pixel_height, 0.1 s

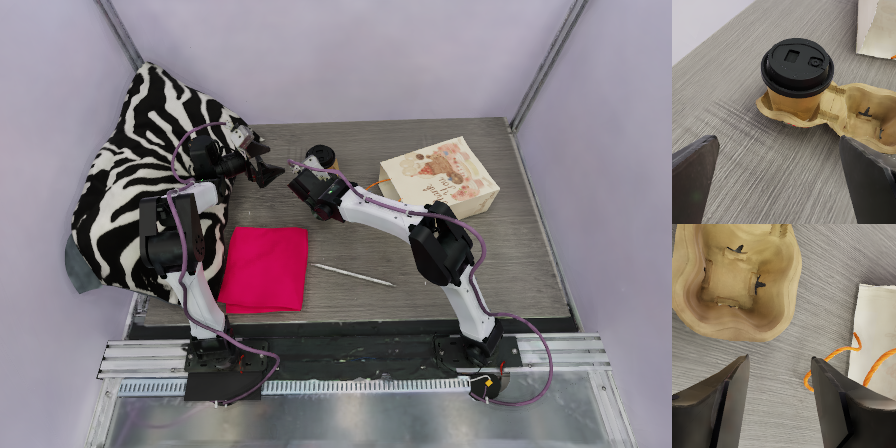R -20 850 562, 5 68 74, 81 -46 36, 44. L -201 793 667, 84 11 53, 54 -2 -84, 86. Camera 952, -3 87 50, 100 3 0

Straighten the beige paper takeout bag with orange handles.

R346196147528494485501 L273159159500500500501
